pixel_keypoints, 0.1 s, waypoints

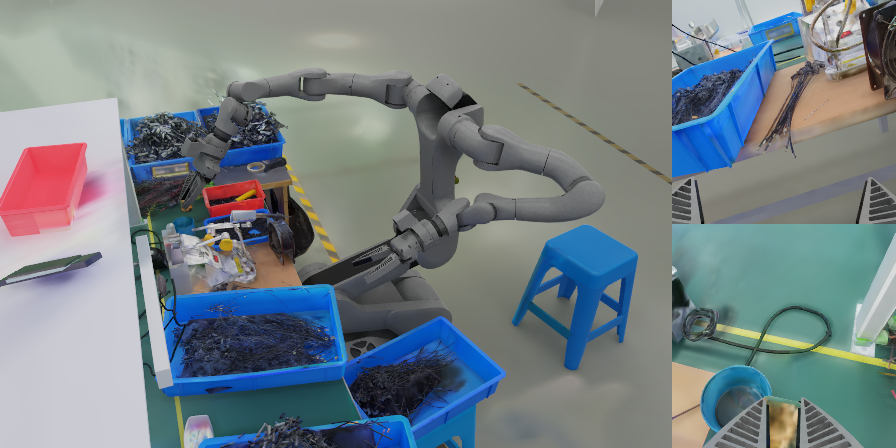R -487 -71 1902, -52 84 19, -55 -49 68, 21. L 74 135 1690, -87 49 -7, -23 -27 94, 119. Camera 1112, 0 -83 -56

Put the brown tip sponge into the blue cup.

R367429490350480488346473485 L562539500519559498532582502
